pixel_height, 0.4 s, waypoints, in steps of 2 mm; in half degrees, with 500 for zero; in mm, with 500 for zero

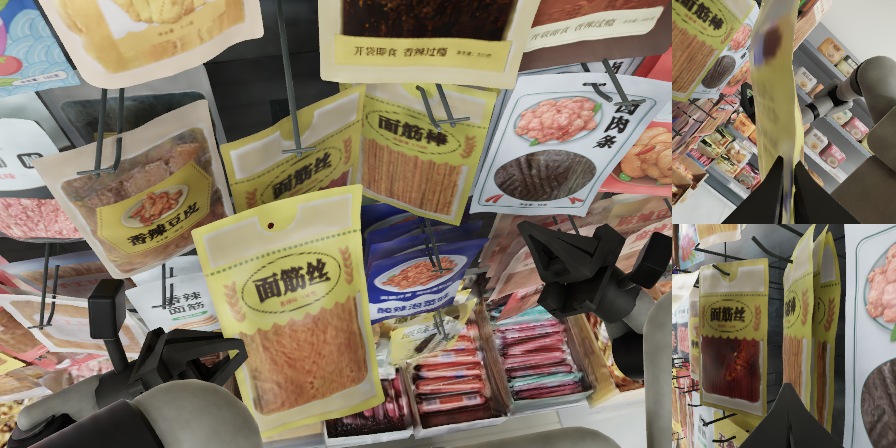R 212 566 307, -79 -35 50, 53 0 85, 0. L -88 535 166, 91 -22 34, 11 -67 -73, 5. Camera 1689, 0 87 48, 100 0 0

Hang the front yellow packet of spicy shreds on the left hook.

R528228563500499500500 L281315597485502491495
